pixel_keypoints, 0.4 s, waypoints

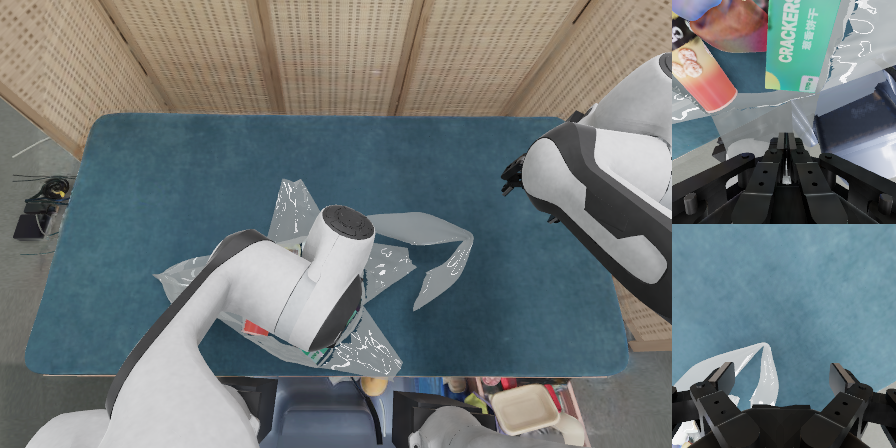R 358 -36 670, -1 36 93, 81 55 -20, 85. L -67 217 679, -25 67 69, 84 51 -19, 2. Camera 881, 1 -35 -94

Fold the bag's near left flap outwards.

L481667520455724490449716486
